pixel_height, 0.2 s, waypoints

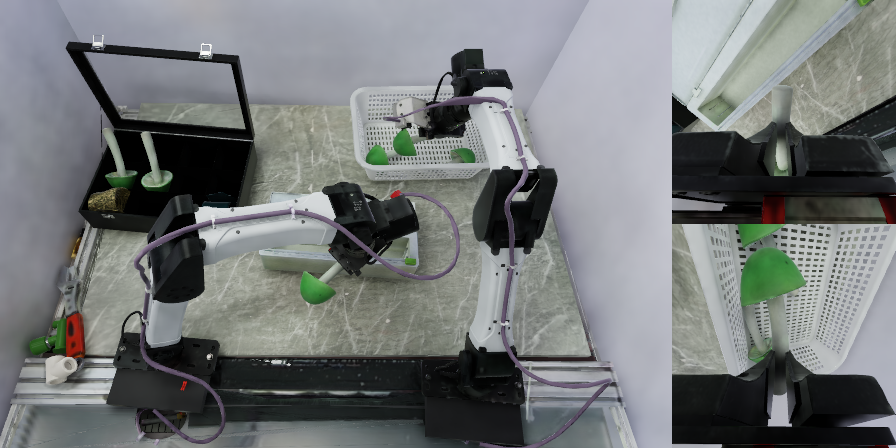R 255 782 694, -30 89 34, -9 -39 92, 12. L 40 793 372, 10 94 33, 68 18 -71, 10. Camera 939, 2 87 50, 100 -2 0

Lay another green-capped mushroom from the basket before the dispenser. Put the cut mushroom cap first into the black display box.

R438125201512499506488 L333233170518502491490
